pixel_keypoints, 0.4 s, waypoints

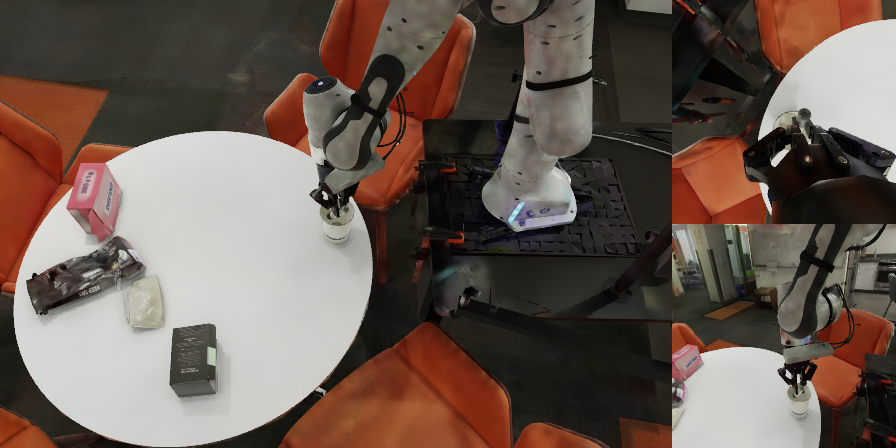R 9 -35 1349, 12 71 69, -83 45 -33, 18. Camera 1254, 0 -55 -84

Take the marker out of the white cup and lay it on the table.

R513411444520464452512469456
